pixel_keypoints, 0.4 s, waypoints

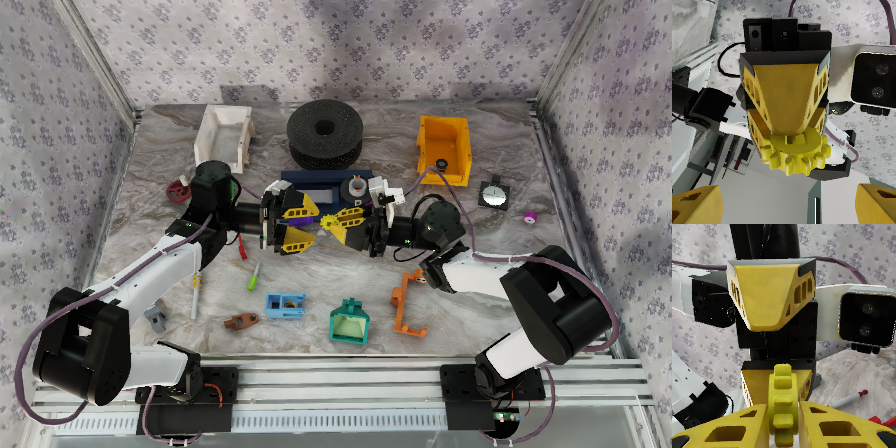R 1 2 807, -99 -11 -5, 2 -60 80, 10. L -45 3 797, 99 12 3, 11 -79 -60, 53. Camera 947, -1 -49 -87

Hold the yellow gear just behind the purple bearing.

R565512500501506505501496495 L422491500490476506487521502
